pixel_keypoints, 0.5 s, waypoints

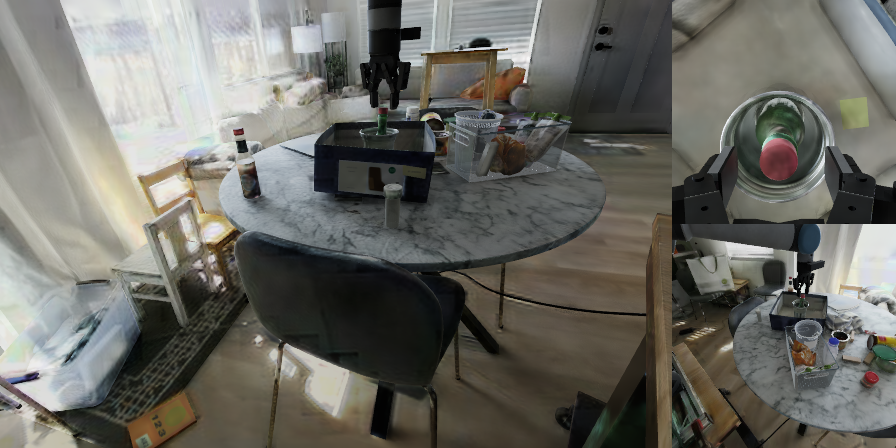R 120 -304 808, 7 87 48, 68 31 -66, 52. Camera 334, -7 -87 -49

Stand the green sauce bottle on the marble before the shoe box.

R547258517537335512556338519
